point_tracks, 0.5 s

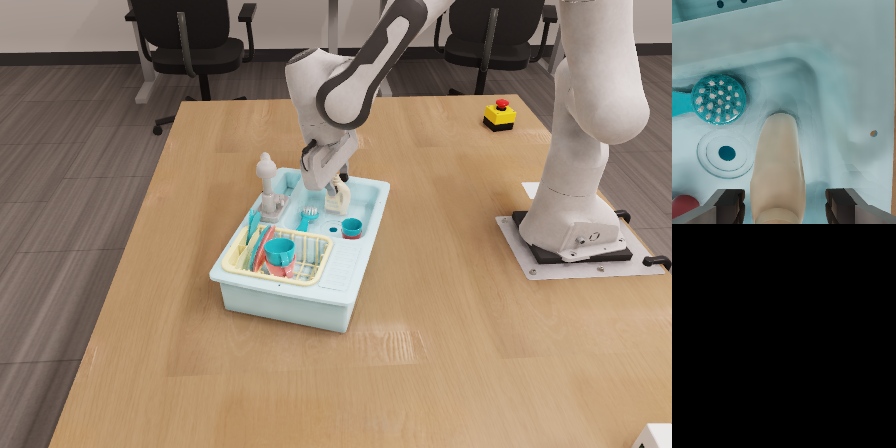R 5 -89 1147, 25 83 50, 42 -56 71, 46. Camera 742, 1 -80 -61
0: (324.0, 133.2, 1.087)
1: (332.1, 191.0, 1.124)
2: (344.6, 175.9, 1.171)

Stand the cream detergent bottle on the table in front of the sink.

0: (322.9, 137.6, 1.091)
1: (330.2, 195.1, 1.127)
2: (342.1, 180.2, 1.175)
